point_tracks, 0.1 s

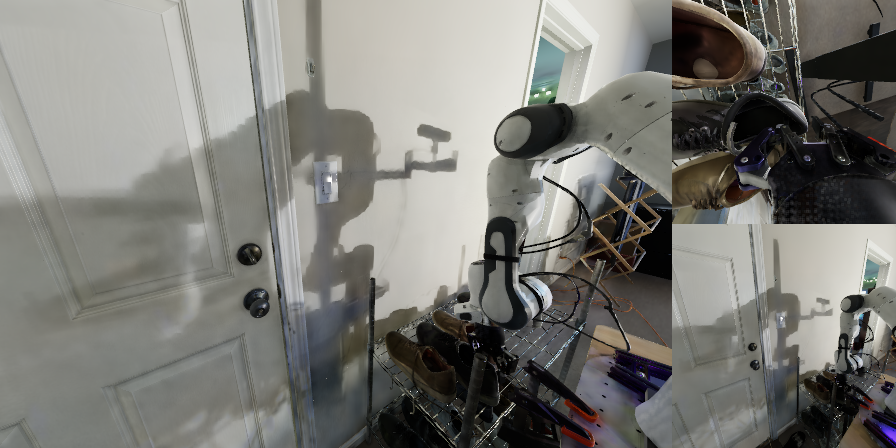R 474 451 636, 11 99 5, 31 2 -95, 46. Camera 476, -4 -96 -26
0: (489.6, 334.8, 0.630)
1: (481.8, 365.7, 0.668)
2: (504.1, 380.9, 0.604)

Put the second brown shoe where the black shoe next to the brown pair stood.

0: (488.7, 310.5, 0.647)
1: (481.6, 342.5, 0.683)
2: (503.1, 354.6, 0.620)
